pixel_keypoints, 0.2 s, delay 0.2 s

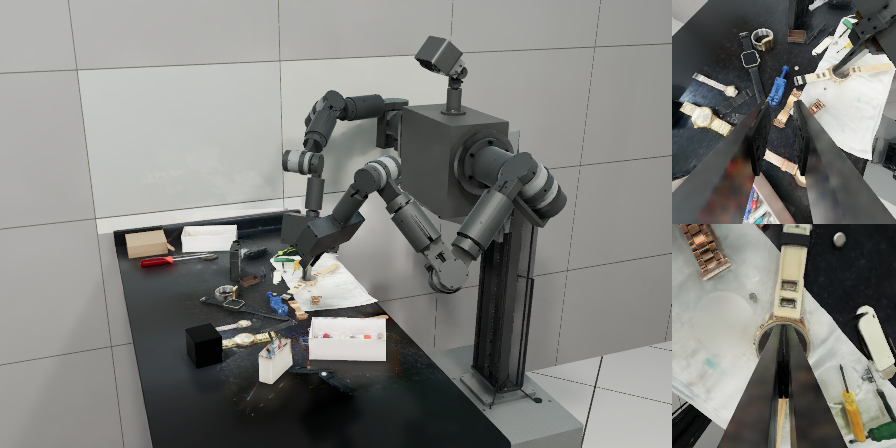R -80 137 1907, -10 99 13, -90 -15 40, 0. L -67 90 1682, -44 61 66, 67 -26 69, 17. Camera 811, 0 -94 -34

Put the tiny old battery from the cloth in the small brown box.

R475491498475557501469555501 L494511500477554499468559502
